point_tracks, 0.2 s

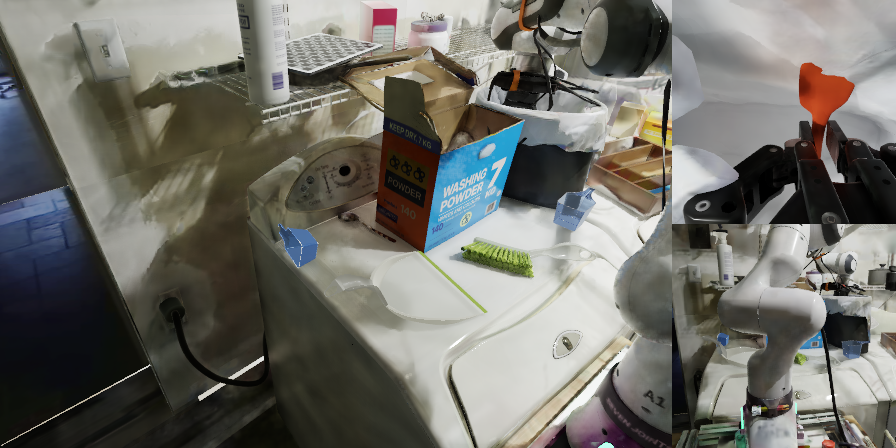R 448 -201 1031, -11 92 38, -85 -29 44, 14. Camera 559, 0 -82 -58
0: (521.0, 99.2, 0.985)
1: (514.3, 148.2, 1.024)
2: (500.8, 145.6, 1.038)

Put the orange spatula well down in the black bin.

0: (520.3, 104.5, 0.992)
1: (510.0, 152.3, 1.035)
2: (502.0, 150.5, 1.043)
